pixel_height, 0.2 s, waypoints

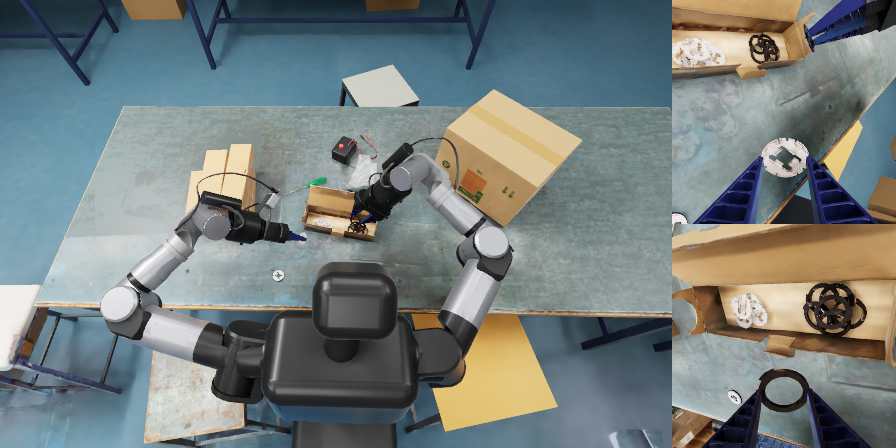R 53 978 567, -48 88 7, 84 48 -27, 37. L -123 932 476, 74 64 19, 65 -64 -41, 36. Camera 1112, -1 87 49, 100 2 0

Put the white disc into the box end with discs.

R359217103509499464489 L295234176500495524494
